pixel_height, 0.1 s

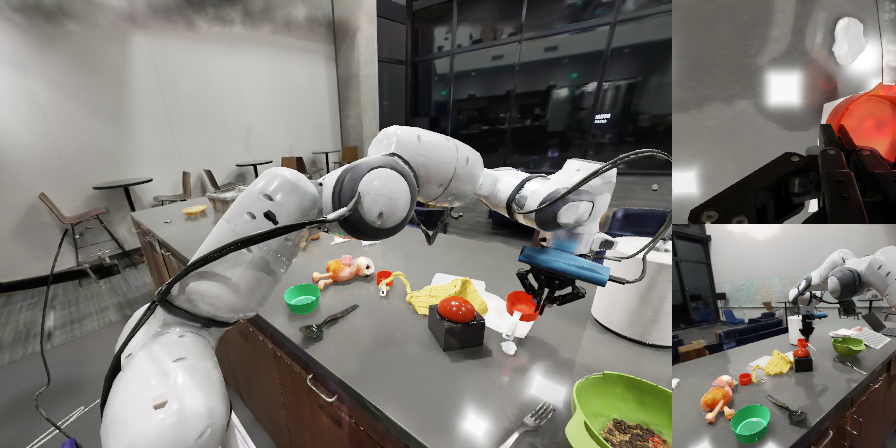R 452 437 537, -7 100 6, -71 -9 70, 5. Camera 543, -3 33 94, 100 8 0

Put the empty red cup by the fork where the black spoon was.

R540304118500500500495
